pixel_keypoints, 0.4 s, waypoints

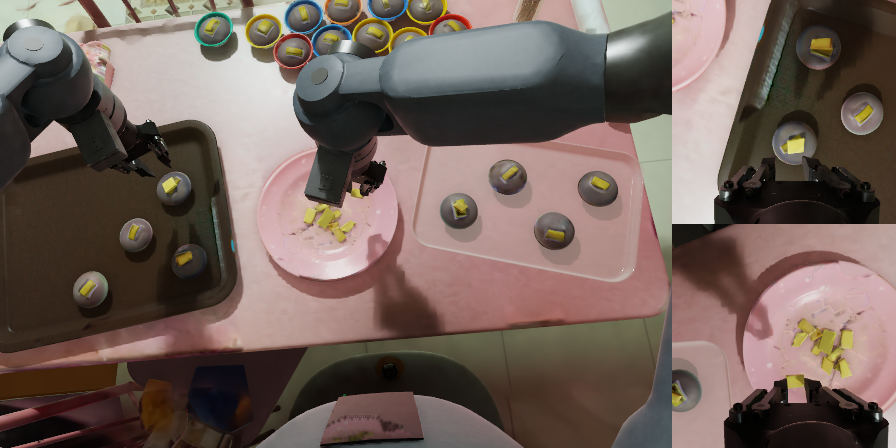R 34 -52 824, 10 25 96, -95 -26 17, 19. L -294 -92 869, 11 26 96, -87 49 -3, 29. Camera 876, -11 -26 -96

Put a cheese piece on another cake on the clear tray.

R528399482542447485522439484 L288368489313423491337404490
